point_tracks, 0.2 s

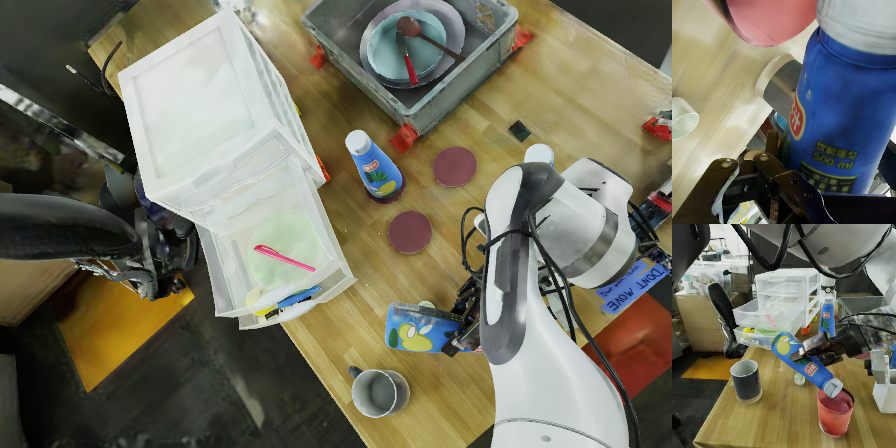R 186 183 807, -48 74 47, -21 43 -88, 66. Camera 979, -33 -28 -90
0: (495.6, 286.0, 0.751)
1: (449.2, 319.7, 0.845)
2: (449.0, 352.6, 0.770)

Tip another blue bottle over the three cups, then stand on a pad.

0: (493.9, 284.7, 0.749)
1: (448.3, 326.0, 0.826)
2: (448.1, 343.7, 0.786)
